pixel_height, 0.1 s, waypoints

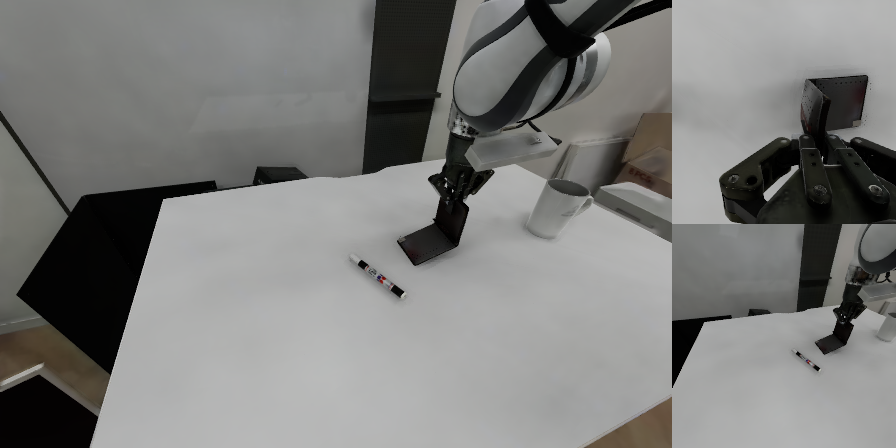R 254 317 478, 8 100 4, -96 9 -26, 10. Camera 427, 1 61 79, 100 -2 0

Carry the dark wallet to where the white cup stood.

R448210098496502500490
